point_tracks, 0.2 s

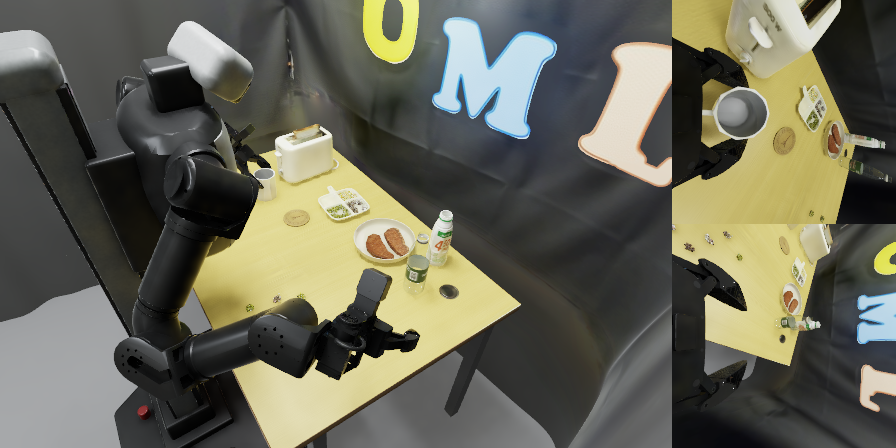R 123 206 874, 47 3 88, 82 35 -45, 92. L -262 -161 1572, 67 68 30, -30 62 -73, 80. Camera 962, 0 -76 -65
0: (370.8, 330.9, 0.769)
1: (370.7, 308.2, 0.900)
2: (416.7, 332.3, 0.849)
10: (245.2, 160.0, 1.537)
11: (262.6, 189.6, 1.536)
12: (273.5, 175.6, 1.609)

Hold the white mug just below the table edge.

10: (243.7, 154.2, 1.521)
11: (263.6, 181.2, 1.535)
12: (270.1, 173.0, 1.578)
